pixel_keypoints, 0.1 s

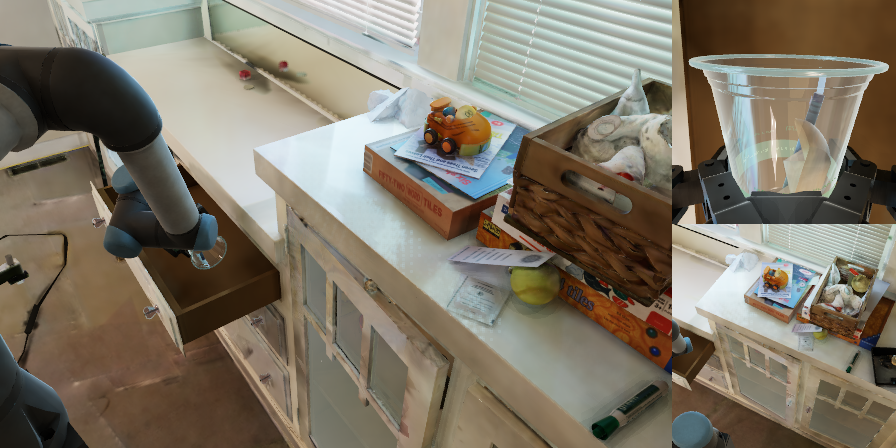R -348 48 1335, 31 51 80, -67 72 -19, 66. Camera 908, 0 -79 -61

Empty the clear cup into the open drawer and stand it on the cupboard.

R345509500381519506354556507
